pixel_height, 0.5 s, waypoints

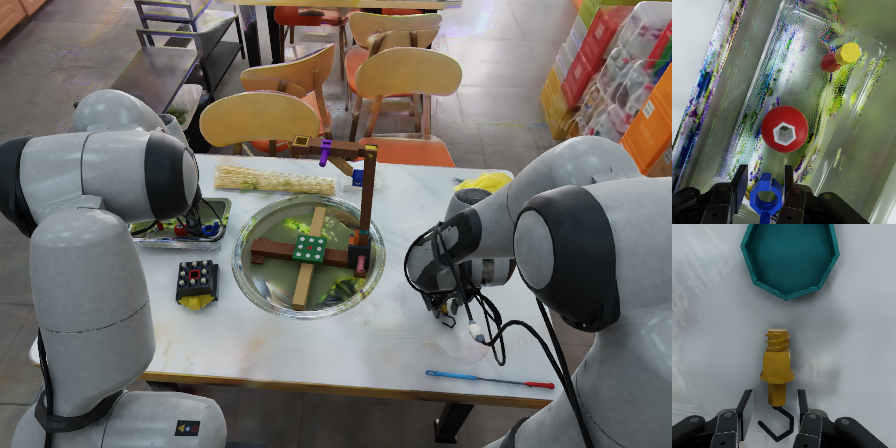R 255 925 490, 2 99 -12, 98 1 22, 40. L -370 920 734, 0 100 -1, -29 1 96, 35. Camera 952, 0 78 63, 100 0 0

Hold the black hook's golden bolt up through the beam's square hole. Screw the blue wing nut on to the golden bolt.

R444310018501500500501 L199228032500500499499
